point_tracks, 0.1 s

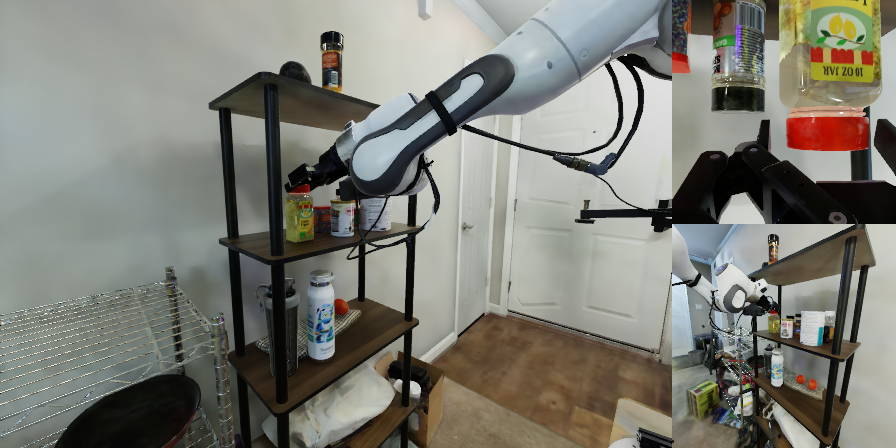R -96 -92 690, -73 35 59, -59 13 -80, 75. Camera 504, 0 -99 -16
0: (332.2, 165.7, 0.619)
1: (310.9, 187.7, 0.729)
2: (284.7, 188.6, 0.652)

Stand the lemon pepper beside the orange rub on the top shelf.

0: (332.6, 165.6, 0.619)
1: (311.0, 187.8, 0.727)
2: (284.9, 188.6, 0.651)
